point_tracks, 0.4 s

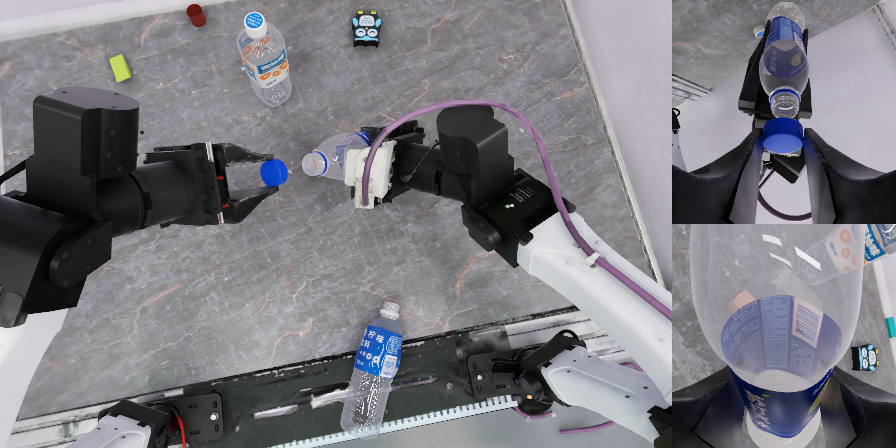R 39 -108 620, -81 -27 52, 6 -92 -38, 48. L -85 -56 484, 50 -26 83, -9 -97 -25, 29. Camera 753, 0 -19 -98
0: (441.4, 165.3, 0.558)
1: (361.2, 171.8, 0.633)
2: (365.3, 125.3, 0.608)
10: (173.8, 196.2, 0.384)
11: (257.6, 152.6, 0.478)
12: (263.3, 196.0, 0.490)

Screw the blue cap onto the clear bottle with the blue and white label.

0: (435.7, 161.6, 0.554)
1: (356.5, 149.7, 0.618)
2: (358.6, 132.7, 0.608)
10: (178.4, 188.4, 0.386)
11: (266.6, 155.8, 0.478)
12: (269.4, 173.8, 0.483)
